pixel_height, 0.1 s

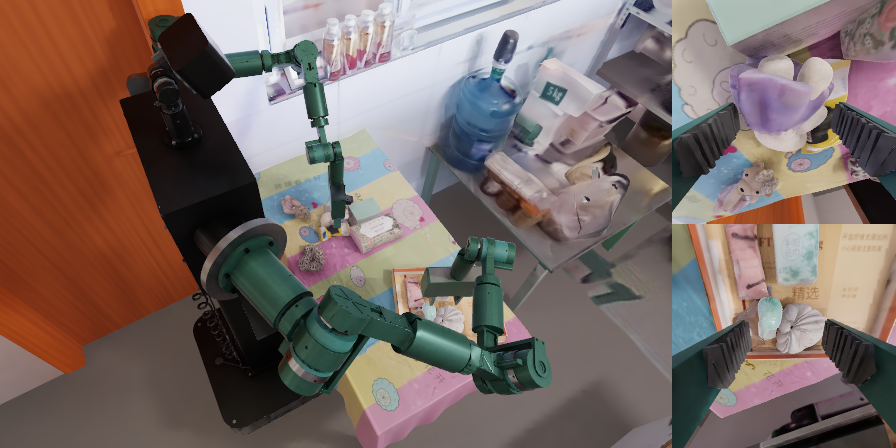R 299 1106 533, 0 100 6, 100 0 3, 62. L 0 1185 887, -1 100 -3, 8 -3 -100, 79. Camera 1230, 0 81 58, 100 0 0

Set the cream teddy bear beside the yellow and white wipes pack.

R444301122500501500501 L336216042500500500501
